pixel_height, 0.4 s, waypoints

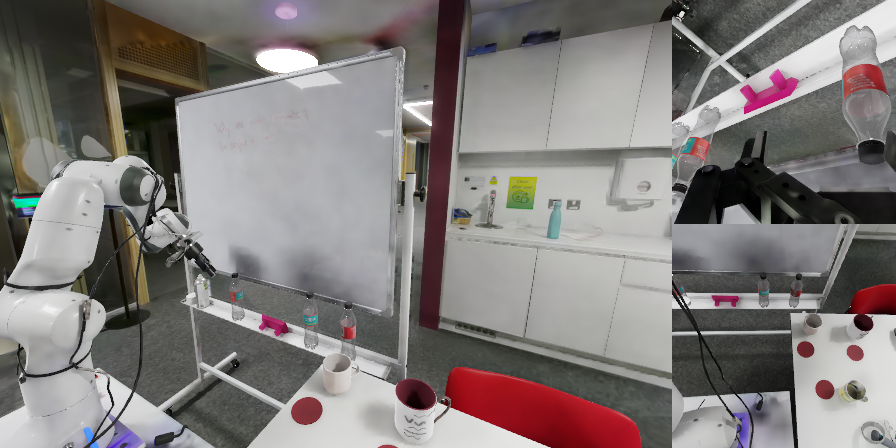R -546 462 1151, 55 83 10, -37 13 92, 88. Camera 668, 0 20 98, 100 0 0

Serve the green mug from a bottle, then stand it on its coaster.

R220288107526512467500
